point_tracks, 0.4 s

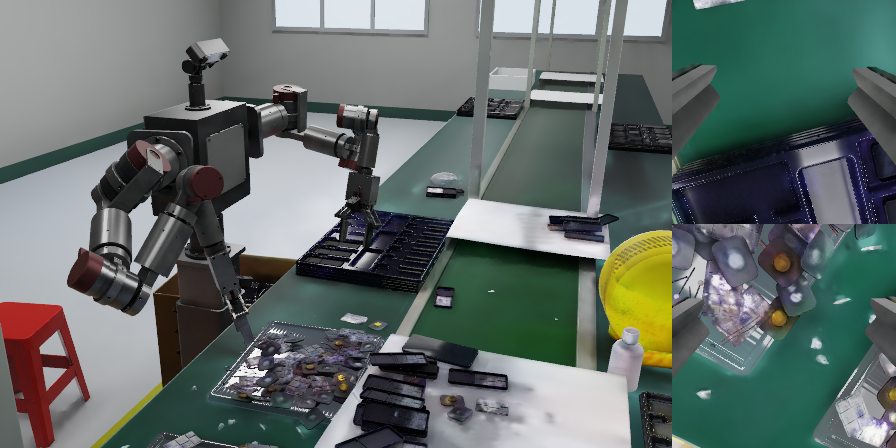R -192 244 1455, 29 93 21, 30 11 -95, 83. L 51 56 1924, -15 98 15, -80 -21 57, 70. Camera 820, 0 -94 -34
0: (228.1, 286.5, 1.430)
1: (242.1, 331.5, 1.503)
2: (250.6, 344.6, 1.406)
10: (360.4, 202.2, 1.905)
11: (341.2, 240.3, 1.949)
12: (367.1, 247.4, 1.898)

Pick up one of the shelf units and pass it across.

0: (228.0, 286.6, 1.430)
1: (242.1, 331.6, 1.503)
2: (250.6, 344.7, 1.406)
10: (360.8, 202.0, 1.904)
11: (341.3, 240.1, 1.948)
12: (367.6, 247.4, 1.896)
